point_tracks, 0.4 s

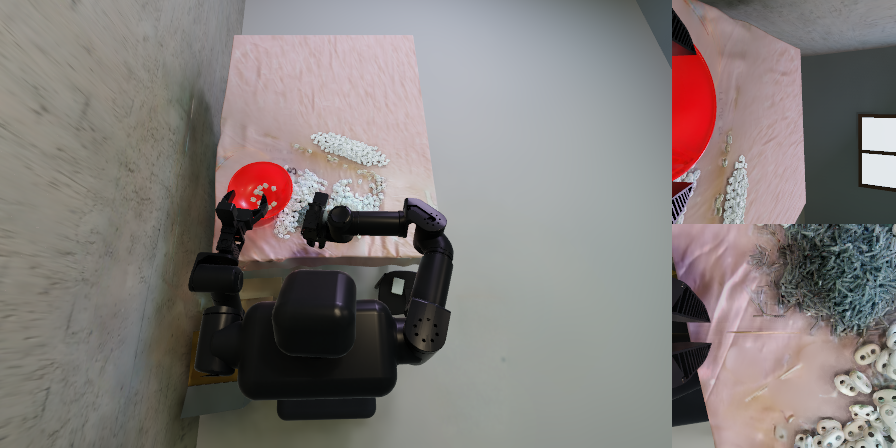R -73 78 1150, -2 42 91, 98 19 -6, 16. L -288 -111 1018, 12 -80 58, 99 13 -2, 94. Camera 1158, 2 -34 -94
0: (315.7, 231.9, 1.041)
1: (312.1, 243.5, 1.151)
2: (321.5, 245.4, 1.148)
10: (239.7, 219.2, 0.948)
11: (267.3, 193.0, 1.017)
12: (233.8, 188.7, 1.019)

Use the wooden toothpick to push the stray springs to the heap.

0: (313.7, 234.8, 0.994)
1: (308.1, 246.1, 1.104)
2: (321.4, 248.8, 1.101)
